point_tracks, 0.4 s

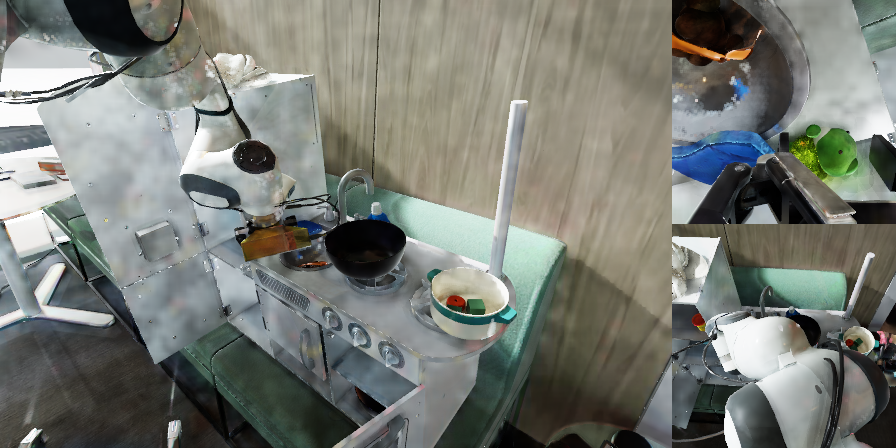R -165 51 912, -9 47 88, -95 21 -21, 63. Camera 880, 0 -90 -43
0: (265.2, 221.5, 0.807)
1: (285.4, 241.1, 0.921)
2: (252.1, 248.6, 0.903)

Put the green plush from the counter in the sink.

0: (265.0, 221.6, 0.808)
1: (277.3, 242.9, 0.918)
2: (260.0, 246.8, 0.909)
